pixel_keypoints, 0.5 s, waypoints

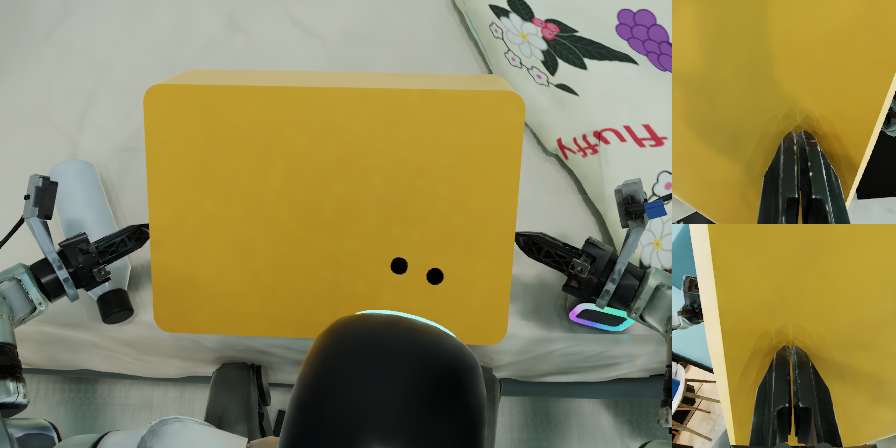R 211 17 743, -83 -41 37, 47 -16 87, 0. L -220 7 764, 79 -46 41, 46 -1 -89, 0. Camera 1351, -3 -41 -91

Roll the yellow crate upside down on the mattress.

R763569531663497523666493523 L228549527328480519324481519
